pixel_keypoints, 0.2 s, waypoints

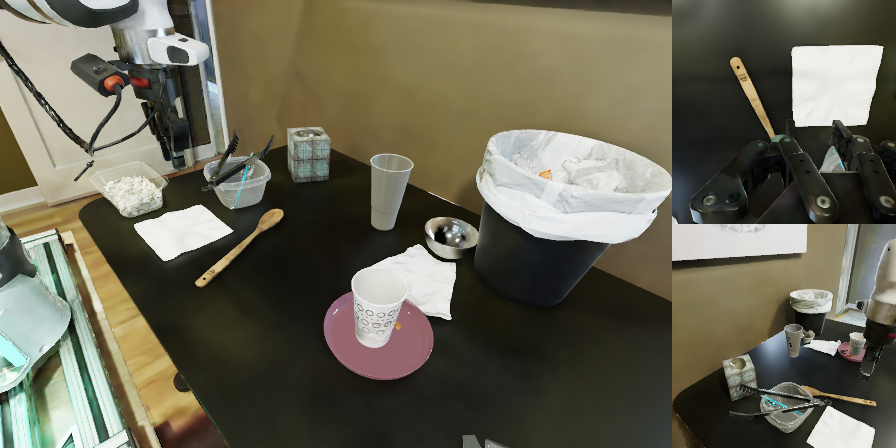R -304 -123 661, -5 82 58, -68 -45 57, 40. Camera 501, 5 -83 -56

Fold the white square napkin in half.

R335382577352478568339456569
